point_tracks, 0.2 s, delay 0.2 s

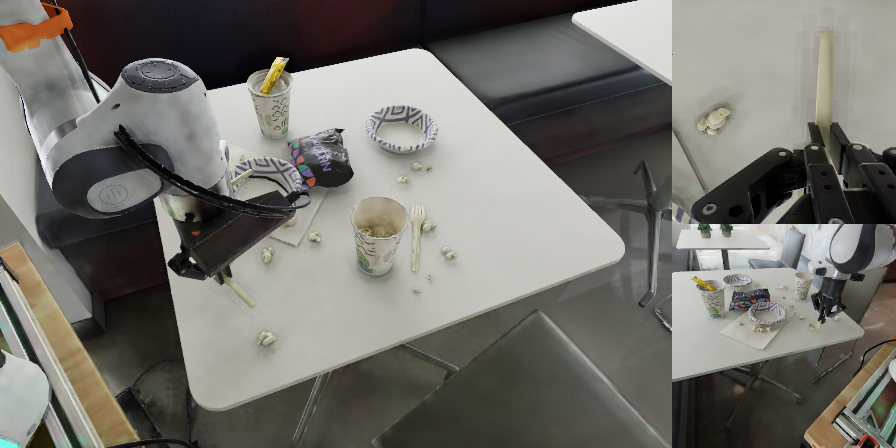R -177 76 716, -1 65 76, -68 55 -48, 11. Camera 637, 0 -66 -75
0: (205.3, 222.6, 0.625)
1: (229.6, 267.3, 0.723)
2: (213.3, 279.5, 0.708)

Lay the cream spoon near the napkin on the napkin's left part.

0: (200.5, 219.0, 0.617)
1: (222.7, 267.0, 0.713)
2: (212.0, 274.8, 0.703)
